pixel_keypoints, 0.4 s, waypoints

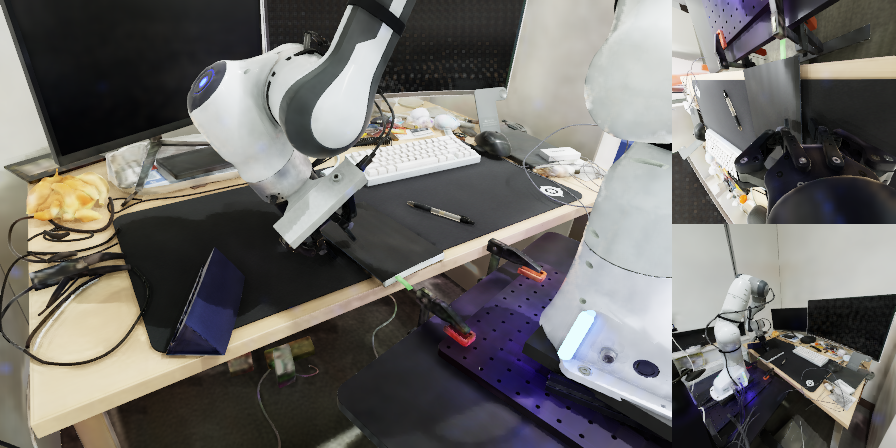R 7 33 742, 46 58 68, -73 68 -8, 40. Camera 443, 1 -85 -52

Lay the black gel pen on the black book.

R490408478524482484492513463
